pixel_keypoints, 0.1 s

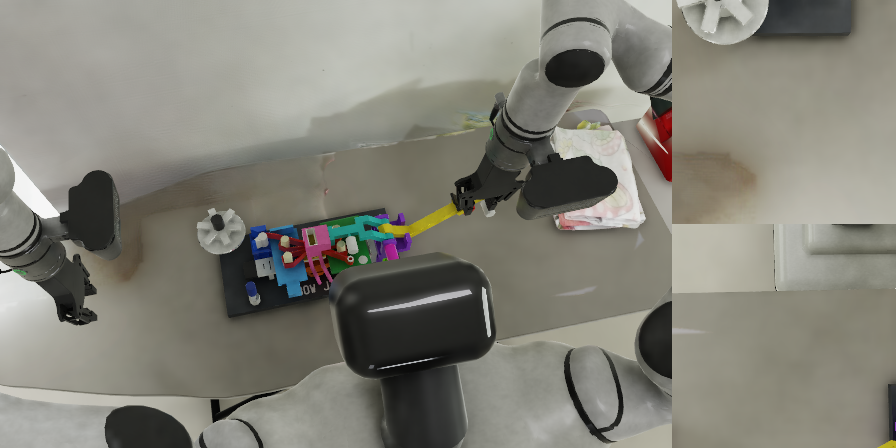R 198 -29 792, -2 41 91, -98 19 -11, 27. L -340 107 781, 0 48 88, 22 86 -47, 32. Camera 870, 0 -48 -88

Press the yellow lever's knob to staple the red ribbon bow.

R672396510665460507630471507 L214563500253641501253593499
